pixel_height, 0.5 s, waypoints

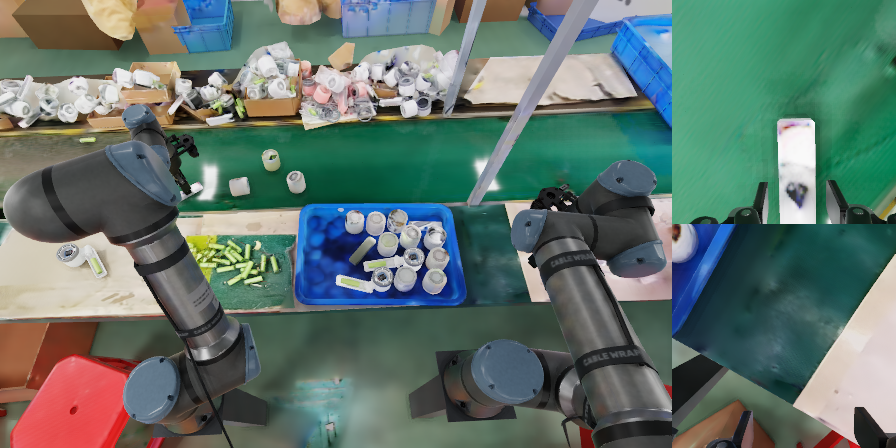R 493 802 380, 0 100 0, 84 0 55, 71. L -526 944 713, 1 100 0, 64 0 -77, 44. Camera 975, -2 86 51, 100 2 0

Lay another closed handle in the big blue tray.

R542257173500500500501 L187191010500500500499
